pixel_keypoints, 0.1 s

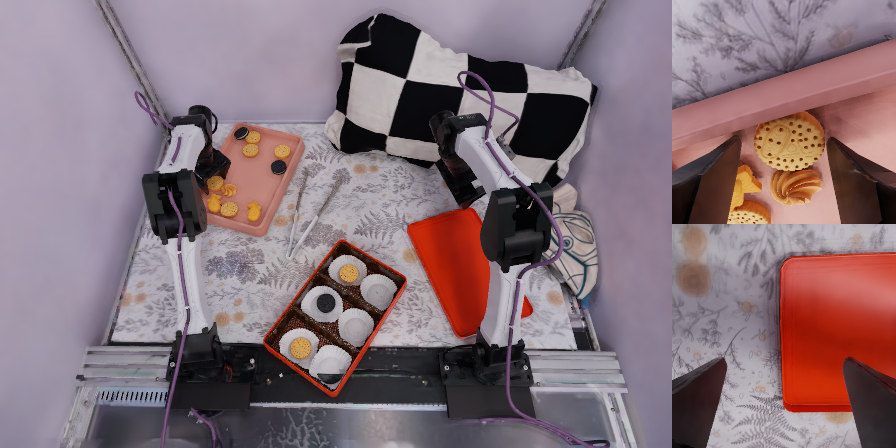R 311 -84 1025, 49 32 81, 29 82 -50, 89. L -353 -121 1161, -25 32 91, 60 -69 41, 62. Camera 971, -2 -50 -86

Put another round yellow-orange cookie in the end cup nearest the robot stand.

R609421500 L377408500385427495372446505
